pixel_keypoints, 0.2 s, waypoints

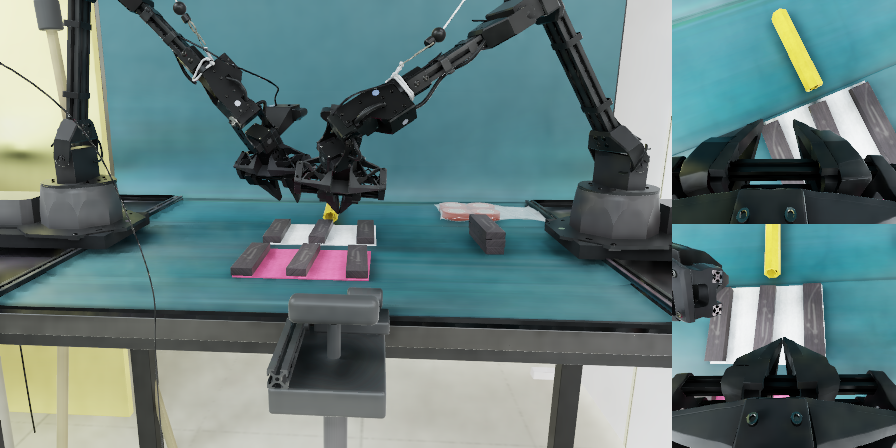R 6 -30 977, -3 53 85, 100 9 -1, 0. L -95 -58 1087, 29 61 74, 90 9 -43, 37. Camera 265, 0 -97 -23

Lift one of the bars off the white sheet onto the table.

R501430484498489488510490487 L442383484473462475439460473
